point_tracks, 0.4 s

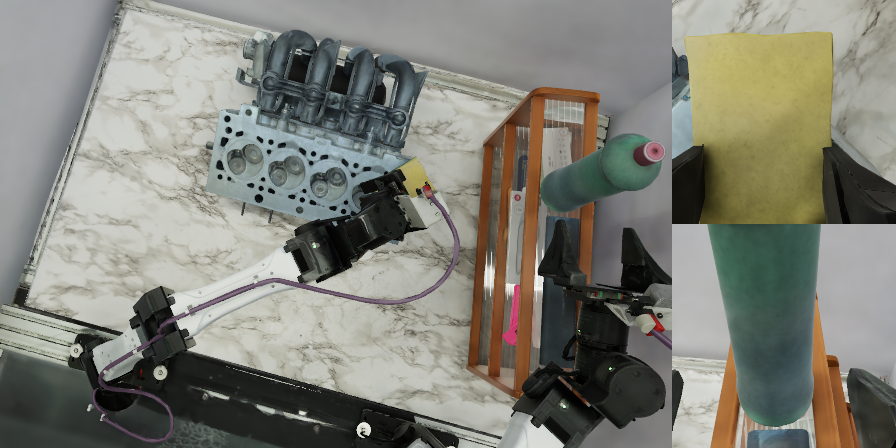R 351 14 664, 10 -99 0, 99 10 0, 87. L 114 -59 902, 63 -52 57, 49 84 22, 57. Camera 1072, 0 -14 -99
0: (588.7, 323.3, 0.664)
1: (558.3, 230.1, 0.664)
2: (637.7, 238.4, 0.664)
10: (358.5, 225.9, 0.833)
11: (408.2, 209.4, 0.910)
12: (388.4, 173.1, 0.894)

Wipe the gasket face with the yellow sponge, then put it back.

0: (588.6, 323.3, 0.664)
1: (558.2, 230.0, 0.664)
2: (637.8, 238.4, 0.664)
10: (360.7, 220.6, 0.849)
11: (410.3, 203.6, 0.923)
12: (392.1, 170.0, 0.908)
